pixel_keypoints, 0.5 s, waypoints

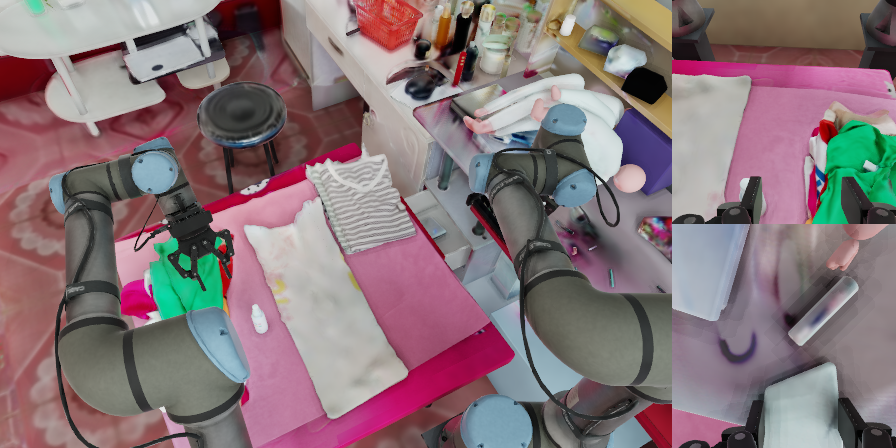R 439 -27 1259, 3 55 83, 71 57 -41, 50. L -262 124 1150, 36 90 22, -86 42 -29, 55. Camera 1469, 0 -58 -81

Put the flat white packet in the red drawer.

R699428484678471479689482491 L358511500366595501396574499
